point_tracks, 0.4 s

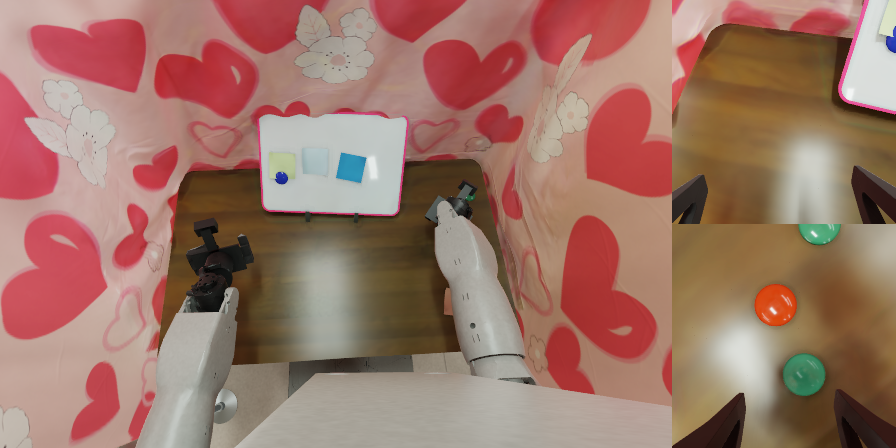R 317 -21 960, 23 0 97, 81 55 -19, 54. L -274 48 811, -20 -43 88, 97 -24 10, 89. Base. Head 0 69. Camera 958, 0 -37 -93
0: (449.7, 215.9, 0.843)
1: (434.3, 209.8, 0.967)
2: (456.8, 223.9, 0.953)
10: (218.2, 270.5, 0.705)
11: (245.9, 238.0, 0.817)
12: (201.2, 249.0, 0.805)
base: (0.000, 0.000, 0.000)
head: (0.000, 1.199)

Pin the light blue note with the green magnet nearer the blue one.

0: (456.4, 220.8, 0.861)
1: (440.7, 214.5, 0.986)
2: (463.3, 228.6, 0.970)
10: (218.3, 270.5, 0.705)
11: (246.1, 237.9, 0.817)
12: (201.1, 249.0, 0.805)
base: (0.000, 0.000, -0.001)
